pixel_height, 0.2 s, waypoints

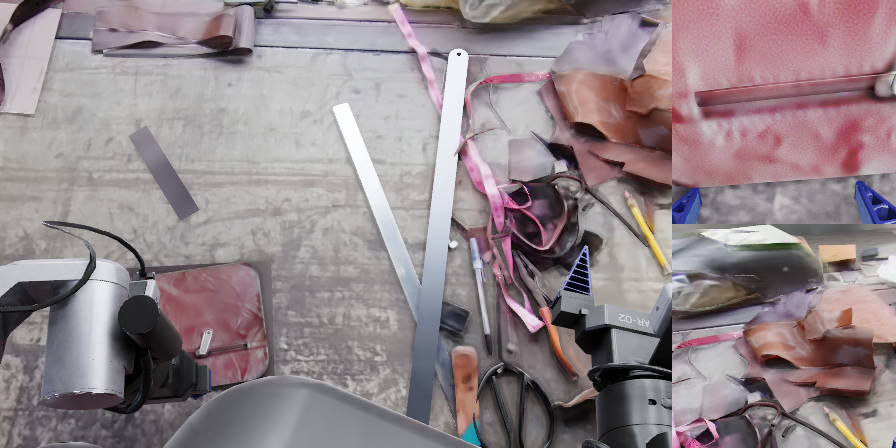R 314 662 202, 21 29 93, 98 0 -22, 103. L -215 848 87, 0 100 -5, 100 0 9, 75. Camera 861, 0 94 35, 100 0 0

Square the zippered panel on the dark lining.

L163392013501503500501
